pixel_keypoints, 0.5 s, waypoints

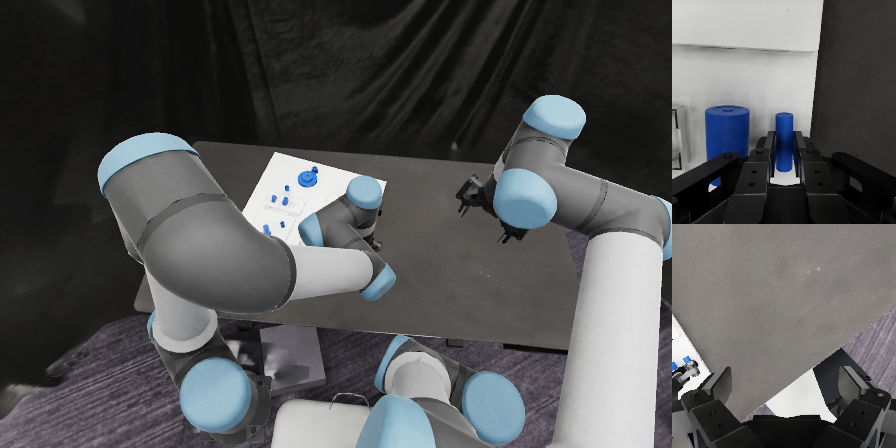R 301 3 778, -4 54 84, 72 60 -35, 85. L 52 82 1044, -3 52 85, 97 23 -11, 14. Camera 963, 3 -52 -85

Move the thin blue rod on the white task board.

R669449500 L525485426525524434518522433
